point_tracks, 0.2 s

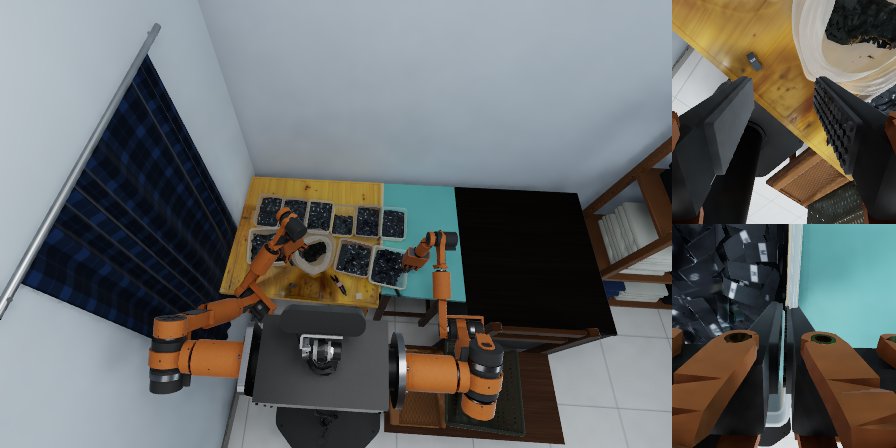R 296 196 1569, -10 45 89, 98 20 1, 2. L -154 136 1436, 3 51 86, 77 -56 30, 40. Camera 1535, 0 -46 -89
0: (413.8, 260.1, 1.462)
1: (403.3, 269.8, 1.569)
2: (408.3, 270.7, 1.569)
10: (292.3, 244.9, 1.333)
11: (302.5, 254.6, 1.445)
12: (290.1, 263.6, 1.427)

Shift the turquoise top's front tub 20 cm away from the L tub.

0: (424.5, 260.5, 1.455)
1: (413.5, 270.2, 1.562)
2: (418.2, 271.1, 1.562)
10: (292.3, 244.9, 1.333)
11: (302.7, 254.4, 1.446)
12: (289.8, 263.8, 1.427)
